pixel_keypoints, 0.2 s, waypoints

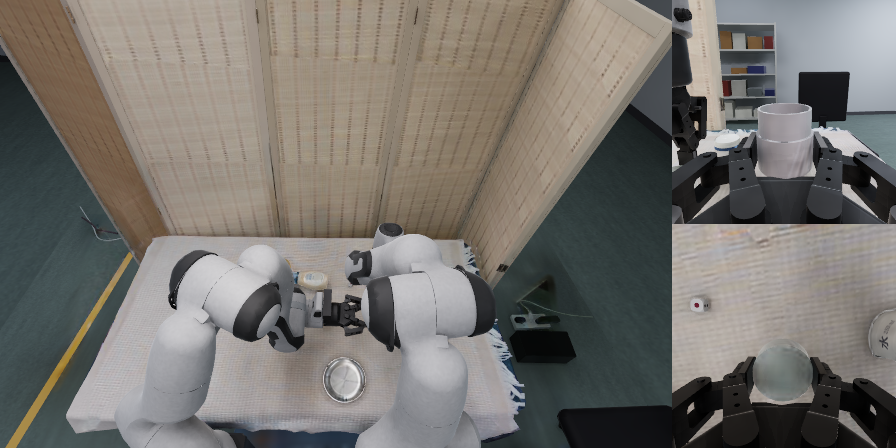R 155 236 1201, -1 68 74, 98 15 -13, 47. L 115 295 1070, 100 4 0, -3 74 -67, 45. Camera 1141, 3 -67 -74

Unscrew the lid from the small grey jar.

R544575529536601525544603529 L498634500536642513535631488
